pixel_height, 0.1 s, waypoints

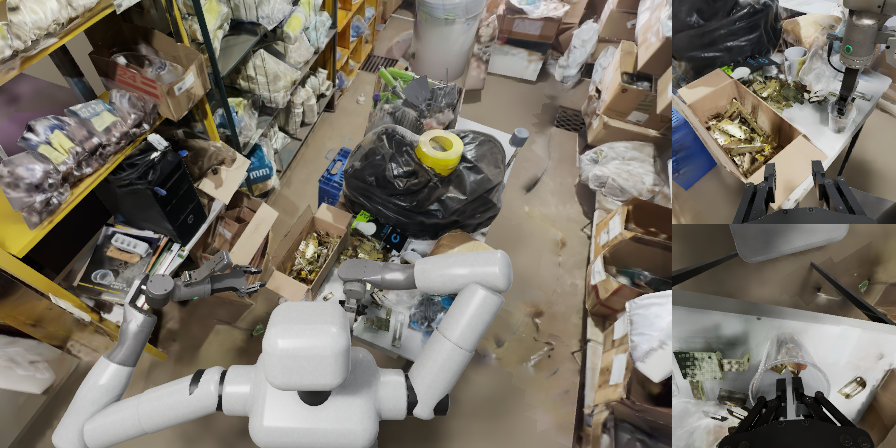R 68 1130 405, 0 100 1, -98 0 19, 6. L -197 954 446, 85 40 34, 37 0 -93, 35. Camera 1199, 1 84 55, 100 -2 0

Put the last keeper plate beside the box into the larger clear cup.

R352314074500499500501 L260278245500501500501
